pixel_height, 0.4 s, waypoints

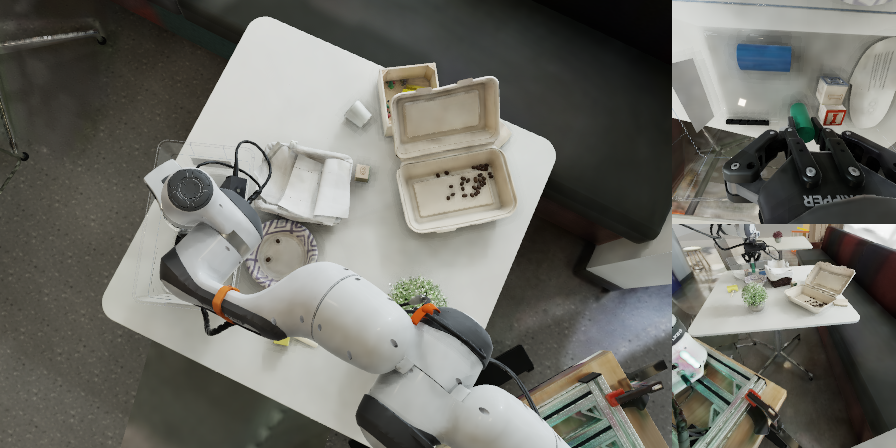R -306 1189 222, -26 96 3, -11 0 -99, 28. Camera 1244, 0 98 18, 100 0 0

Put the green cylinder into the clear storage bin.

R185222056500500500529
